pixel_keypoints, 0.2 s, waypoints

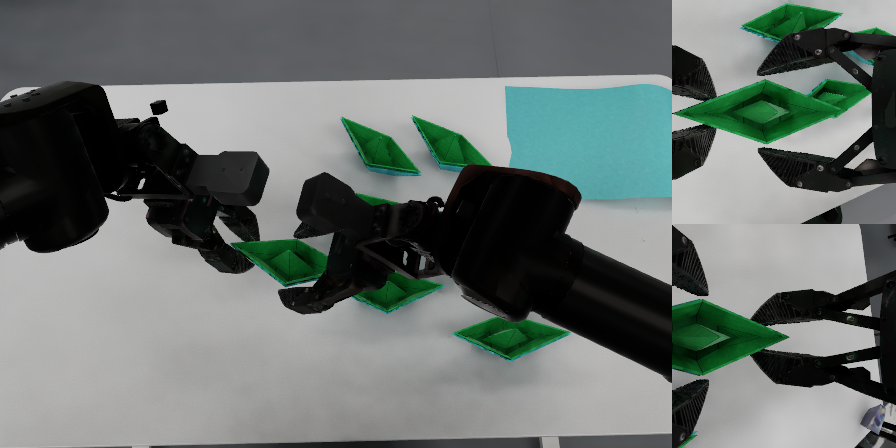R -65 54 793, -68 16 72, 23 -89 41, 77. L -114 39 786, 39 46 80, -23 89 -40, 21. Camera 857, 0 -42 -91

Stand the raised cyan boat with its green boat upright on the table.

R513544499442606501458516496 L362478500410563501418525499
